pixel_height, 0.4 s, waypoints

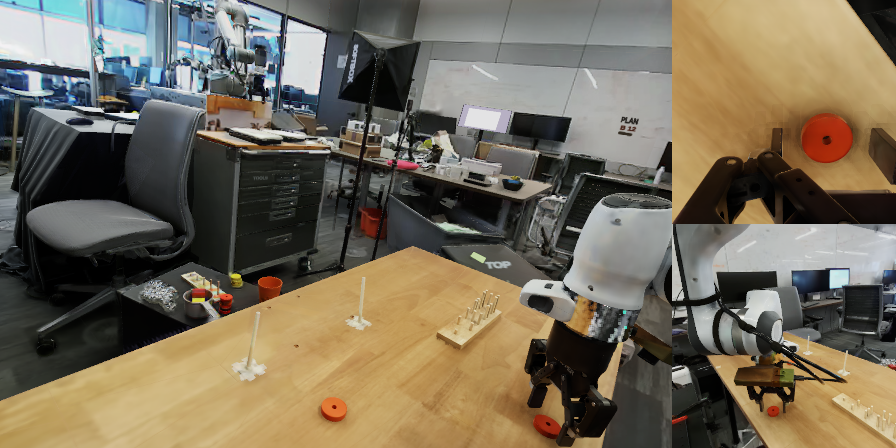R 377 405 440, 0 100 0, 11 0 -99, 63. Camera 419, 4 31 95, 99 -14 0

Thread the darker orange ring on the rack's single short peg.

R549421015500500500461
